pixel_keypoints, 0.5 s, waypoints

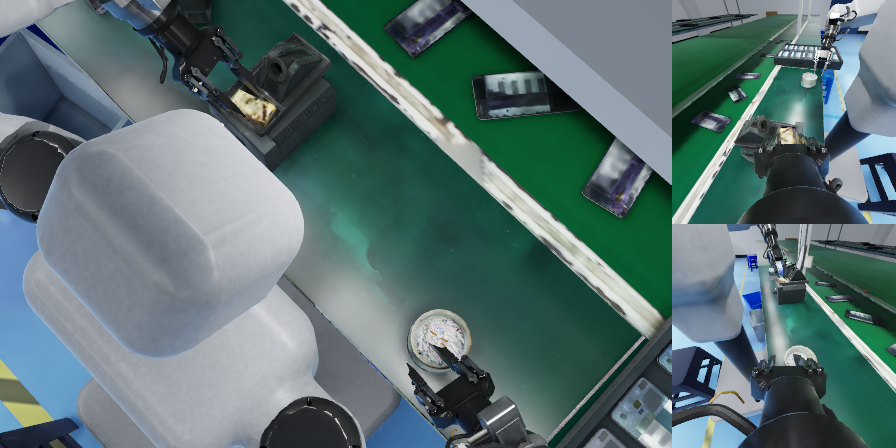R 115 180 1202, -43 -41 80, 82 -55 15, 39. L -123 -171 1248, 60 54 59, -52 82 -23, 35. Camera 1284, 0 -26 -97

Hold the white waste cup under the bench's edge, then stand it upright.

R650797474575743475624690477 L342220485392331486415279487
